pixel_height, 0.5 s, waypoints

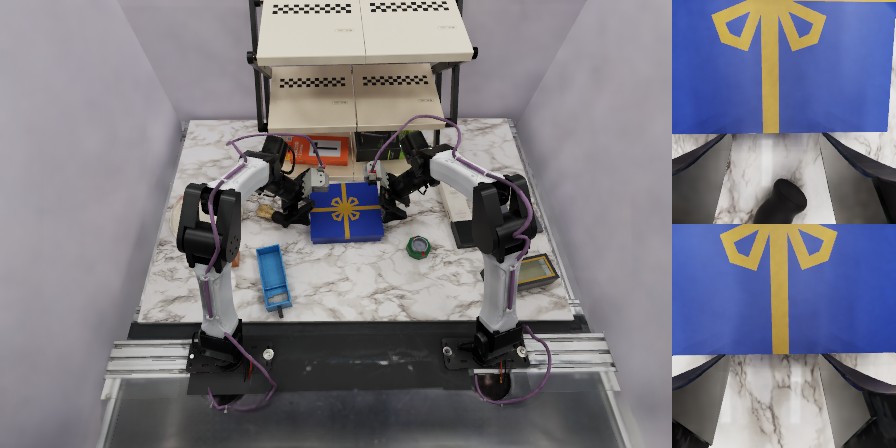R 132 882 571, -67 75 -4, -5 1 100, 70. L -80 878 561, 68 74 2, 6 -3 -100, 71. Camera 929, 0 86 51, 100 0 0

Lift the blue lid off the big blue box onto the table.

R380206049502500502500 L309209051502500501501
